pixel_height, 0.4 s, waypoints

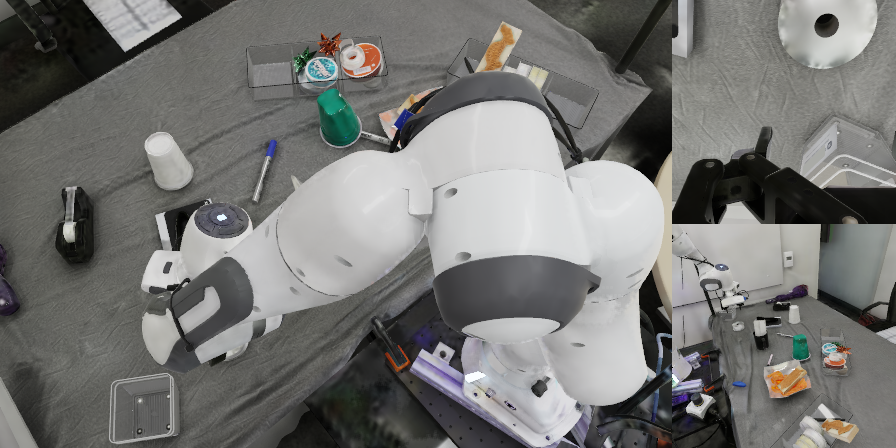R -255 938 254, -31 93 -19, 57 2 -82, 84. Camera 1055, -1 89 45, 100 1 0

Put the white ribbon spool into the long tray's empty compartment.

R218315116526447478499
